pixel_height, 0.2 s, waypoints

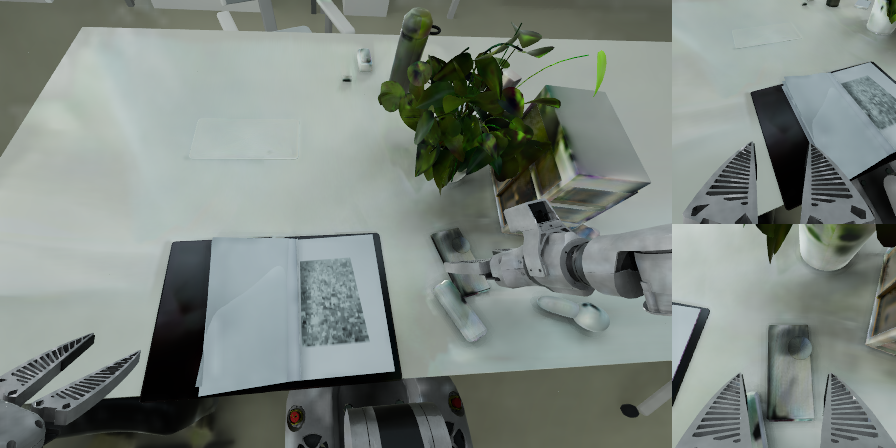R 325 558 214, -8 93 36, 96 -2 27, 106. L -314 481 28, 18 78 59, 96 0 -29, 69. Camera 627, 5 88 47, 100 -6 0

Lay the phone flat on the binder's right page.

R473255072502502502502 L107352147500500500501
